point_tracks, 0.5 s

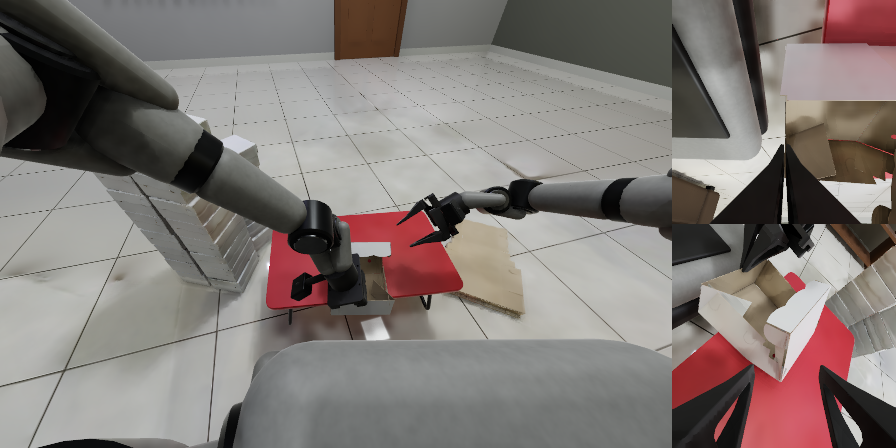R 167 22 551, -83 51 21, -51 -86 9, 55. L 46 161 500, 35 67 66, -1 -70 71, 1. Base. Camera 542, 0 -70 -71
0: (455.6, 206.0, 0.526)
1: (416.2, 247.1, 0.547)
2: (399.0, 219.6, 0.554)
10: (338.4, 269.2, 0.421)
11: (357.2, 295.3, 0.507)
12: (357.9, 304.6, 0.492)
base: (0.000, 0.000, 0.000)

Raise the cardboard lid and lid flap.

0: (463.5, 220.1, 0.511)
1: (414.9, 253.7, 0.533)
2: (403.2, 222.1, 0.543)
10: (337.1, 268.8, 0.421)
11: (356.3, 295.1, 0.507)
12: (356.9, 303.9, 0.493)
